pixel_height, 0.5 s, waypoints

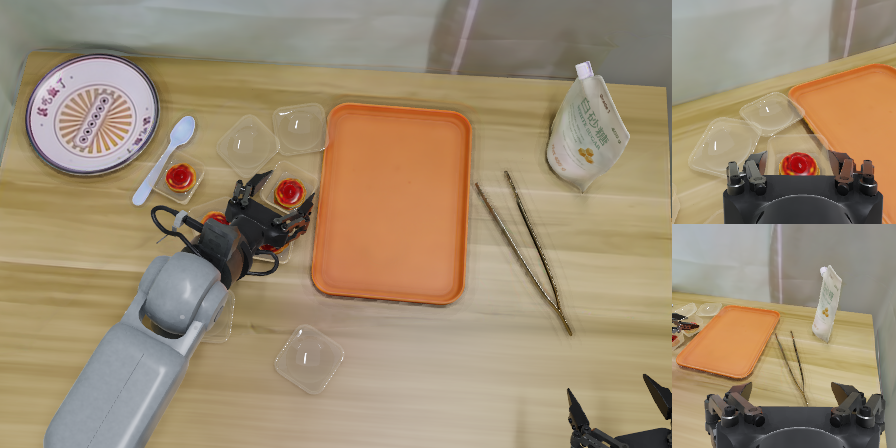R 307 1013 122, -17 60 79, 98 2 19, 89. L -65 1194 427, 40 57 72, 87 0 -49, 69. Camera 1223, 0 96 30, 100 0 0

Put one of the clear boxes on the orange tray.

L290182045499500500495
